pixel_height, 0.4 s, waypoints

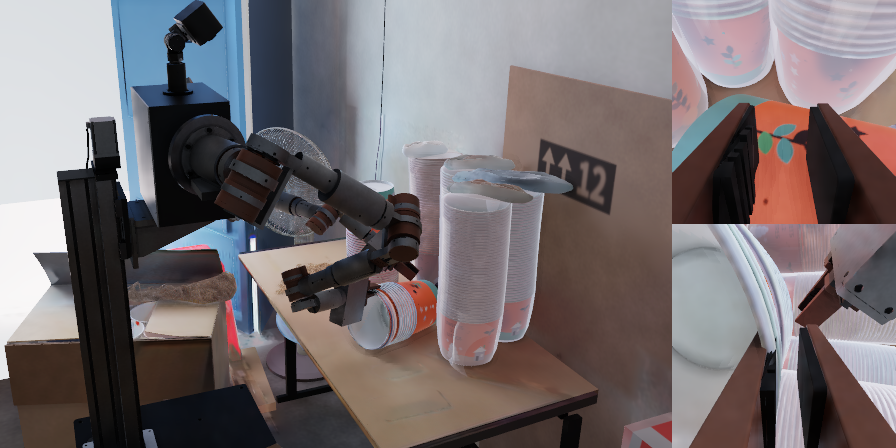R 99 818 1737, 63 20 75, 15 -98 13, 8. L 210 816 1838, 75 58 -32, -38 -1 -93, 20. Camera 992, 0 34 94, 100 0 0

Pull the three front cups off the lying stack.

R369290176500500500499 L412273176500500500498
